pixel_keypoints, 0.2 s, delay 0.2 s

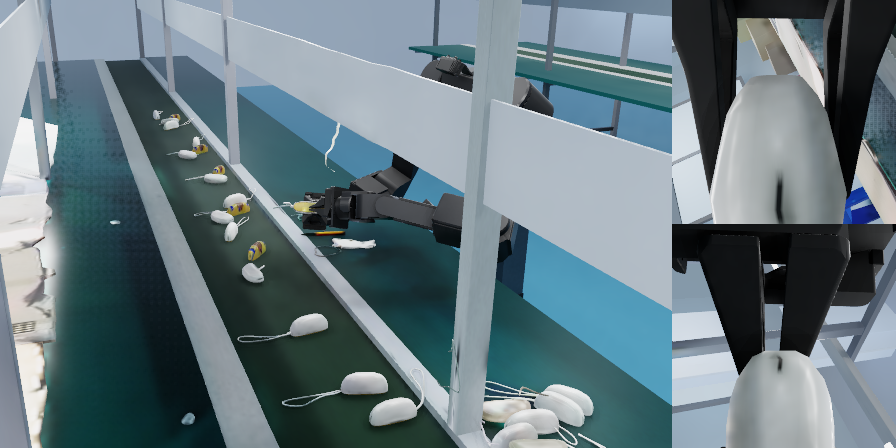R -54 -41 1862, 2 -7 -100, 7 -99 7, 29. L -58 -40 1832, -79 1 61, -4 100 -7, 3. Camera 808, 0 -94 -34

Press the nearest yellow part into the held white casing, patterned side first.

R480482499479486499480466499 L515474492479479494479470494
